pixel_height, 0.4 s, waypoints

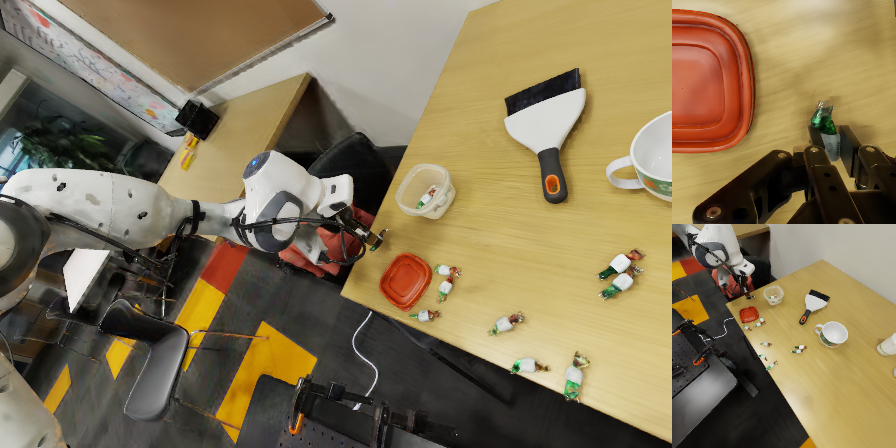R -415 590 489, 1 100 2, -63 -1 77, 18. Camera 631, -54 59 60, 74 67 0

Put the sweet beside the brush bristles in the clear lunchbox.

R374210119498497501482
